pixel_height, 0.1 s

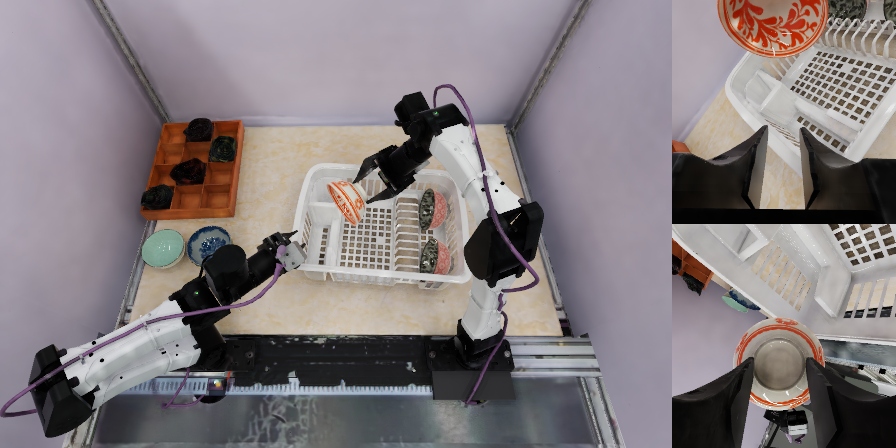R 47 702 479, -55 83 2, 55 38 -74, 49. L -106 735 370, 72 16 68, 54 49 -69, 30. Camera 947, -2 87 48, 100 3 0

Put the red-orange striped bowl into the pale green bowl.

R354180272496500523458 L306230237510498489501
